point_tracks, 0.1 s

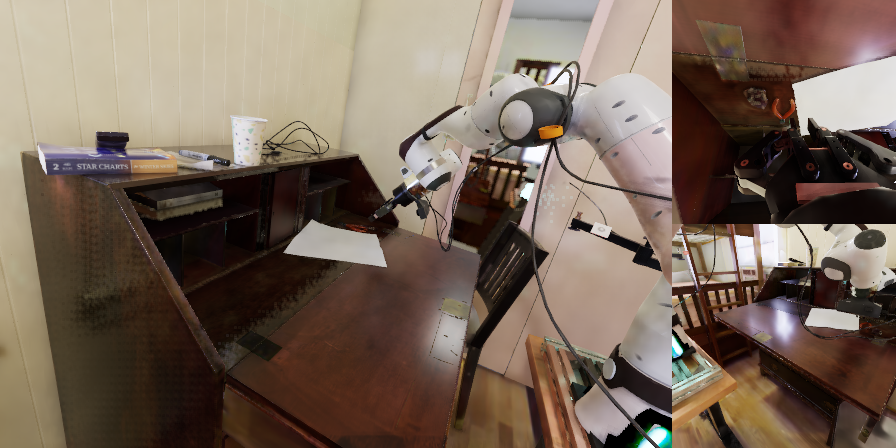R 135 -24 1179, -71 55 43, -34 26 -90, 26. Camera 417, 15 -93 -33
0: (399.7, 197.9, 1.127)
1: (374.8, 215.8, 1.200)
2: (371.7, 218.9, 1.158)

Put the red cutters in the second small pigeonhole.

0: (396.0, 198.3, 1.162)
1: (370.7, 213.9, 1.234)
2: (367.7, 216.9, 1.193)
